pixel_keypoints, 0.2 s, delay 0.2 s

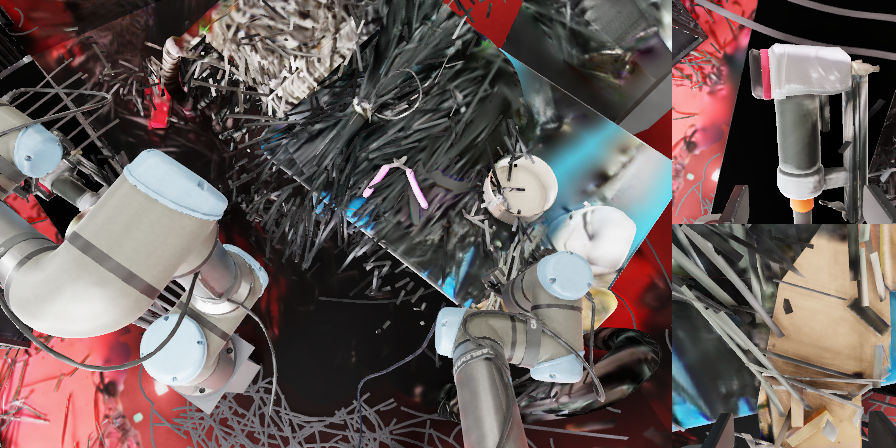R 345 172 1130, 0 31 95, 62 75 -24, 87. L -579 -96 1143, 0 31 95, 59 -77 26, 76. Camera 1697, 0 -31 -95

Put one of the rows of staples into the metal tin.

R681614518654615510671643523 L193394500238408499208455501
